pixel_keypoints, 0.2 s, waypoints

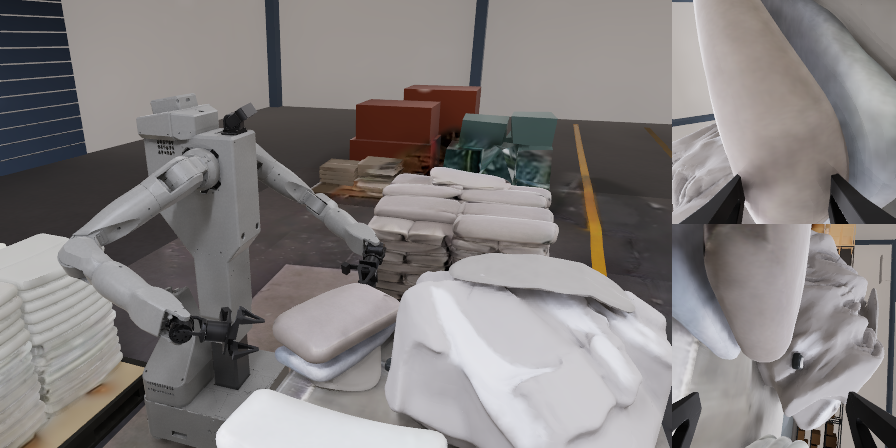R -222 313 1431, 94 15 31, 25 -92 -31, 89. L 97 229 1821, -28 60 -74, 10 79 60, 48. Head 14 56. Camera 955, 0 -94 -34

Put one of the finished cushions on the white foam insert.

R379658500418691501427638499 L534564502526601496526592509
